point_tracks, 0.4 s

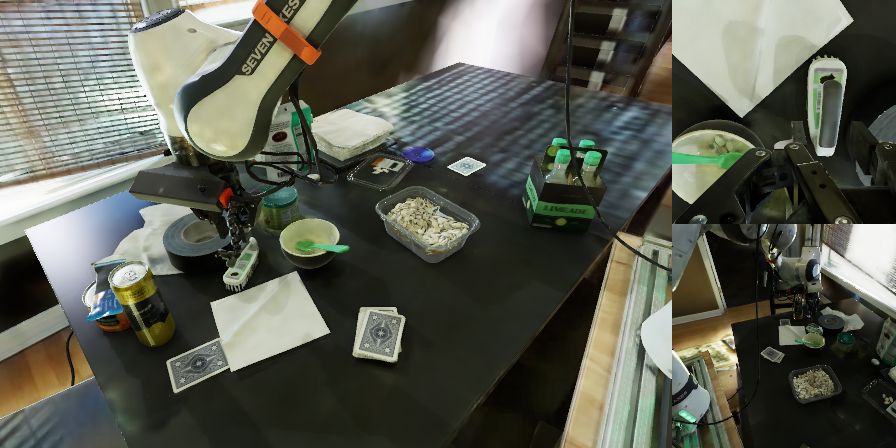R -175 16 684, 8 72 69, -96 -13 25, 39. Camera 537, -4 -80 -60
0: (214.4, 177.2, 0.602)
1: (250.3, 235.4, 0.677)
2: (219.7, 230.7, 0.692)

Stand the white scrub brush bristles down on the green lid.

0: (210.3, 179.3, 0.607)
1: (246.7, 236.2, 0.683)
2: (216.3, 231.1, 0.699)
